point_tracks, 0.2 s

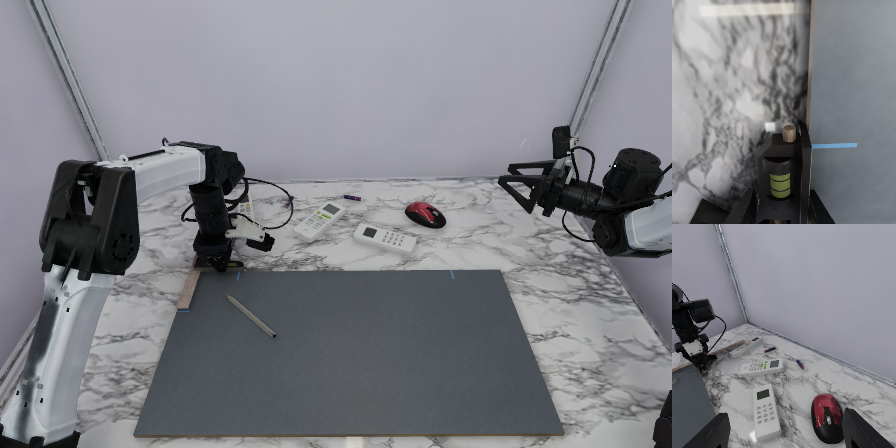R 320 -89 781, -82 -37 44, 56 -39 73, 67. L -235 78 886, 0 78 63, 0 63 -78, 29. Camera 656, -1 -76 -65
0: (581.0, 198.1, 0.728)
1: (504.2, 183.2, 0.749)
2: (516.9, 168.7, 0.813)
10: (212.4, 216.3, 0.811)
11: (220.5, 270.0, 0.867)
12: (225.4, 253.7, 0.905)

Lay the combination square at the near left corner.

0: (580.9, 198.1, 0.728)
1: (504.2, 183.2, 0.749)
2: (516.9, 168.7, 0.813)
10: (208.9, 202.6, 0.791)
11: (219.8, 252.7, 0.861)
12: (221.8, 245.9, 0.876)
